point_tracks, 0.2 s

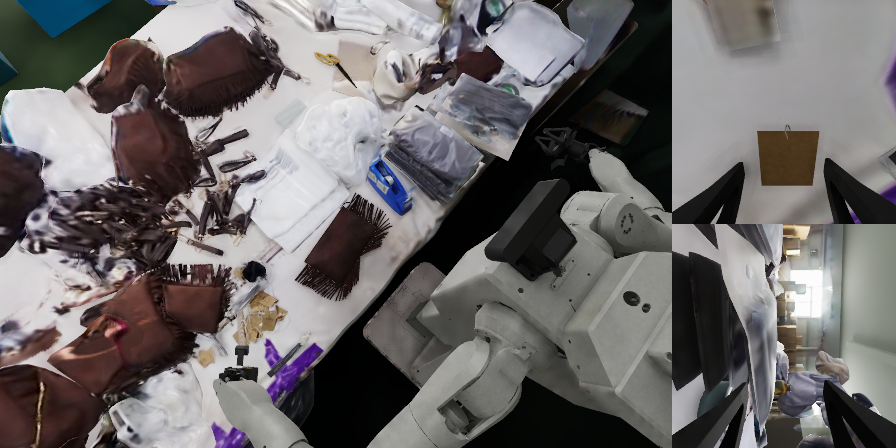R 759 -326 1392, -88 -45 14, 0 -29 -96, 59. L -313 530 1314, 1 29 96, 100 2 -2, 60. Camera 1421, -1 -29 -96
0: (574.1, 149.0, 1.375)
1: (537.0, 140.6, 1.430)
2: (548.2, 129.6, 1.354)
10: (236.6, 380.3, 1.199)
11: (257.2, 376.9, 1.313)
12: (234.3, 376.2, 1.315)

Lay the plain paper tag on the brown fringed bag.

0: (574.1, 149.0, 1.375)
1: (536.9, 140.7, 1.430)
2: (548.2, 129.5, 1.353)
10: (236.5, 380.3, 1.199)
11: (257.2, 376.9, 1.313)
12: (234.1, 376.2, 1.315)
